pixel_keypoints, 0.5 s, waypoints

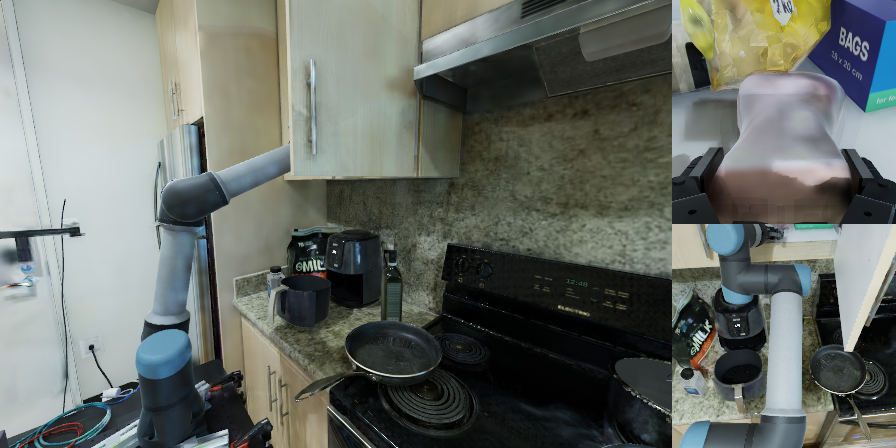R 111 -274 1039, 88 32 36, 33 14 -93, 64. Camera 568, -1 -99 -15

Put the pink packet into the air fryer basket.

R462369462489393447493391482
